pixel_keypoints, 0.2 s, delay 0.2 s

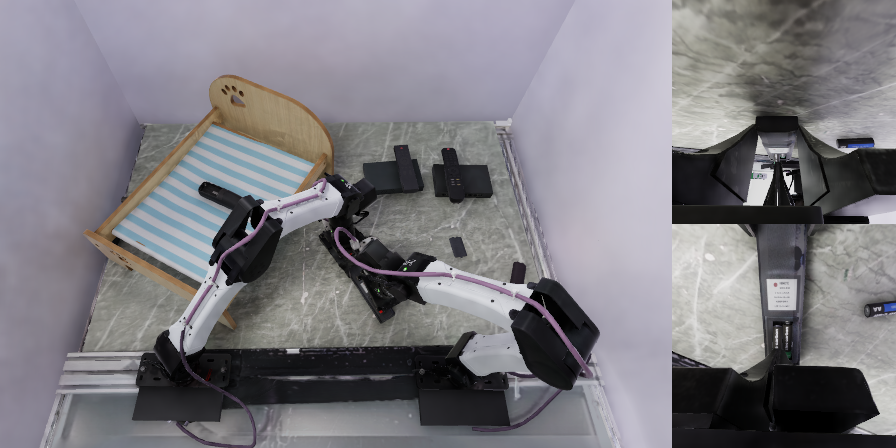R 103 182 955, -20 21 96, 86 -43 27, 0. L 46 108 1026, 12 66 75, 86 -45 26, 41. Camera 958, 2 -50 -86

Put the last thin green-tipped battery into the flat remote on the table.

R560617521542623519549617518 L514519500521561495515566505
